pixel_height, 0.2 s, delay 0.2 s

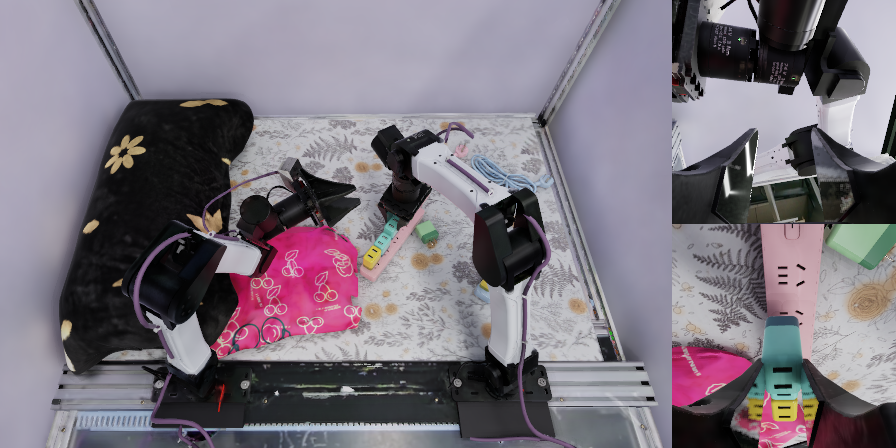R 127 867 524, 9 98 15, 81 1 -59, 26. L 20 713 492, 87 -19 45, -24 -97 4, 43. Camera 964, -1 86 51, 100 1 0

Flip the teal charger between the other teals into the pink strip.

R395224085496500499486 L350194251500500500501
